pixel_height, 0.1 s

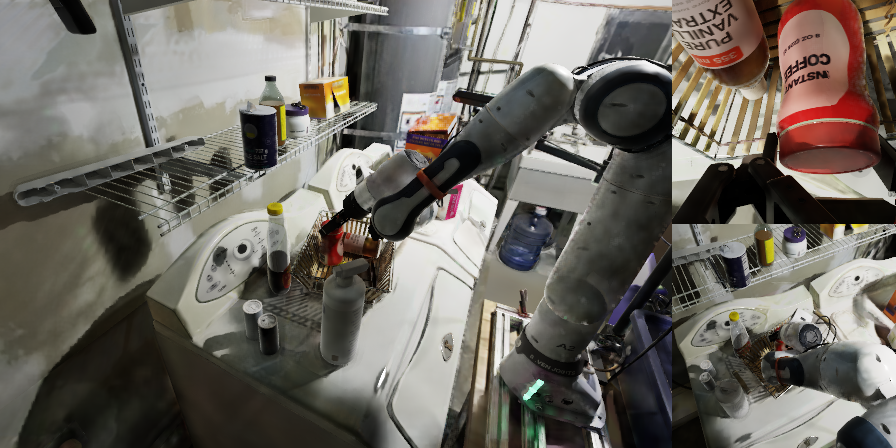R 6 510 799, -54 77 34, -52 0 -85, 66. Camera 628, 3 53 85, 100 -5 0

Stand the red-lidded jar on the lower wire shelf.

R329218152500500500460
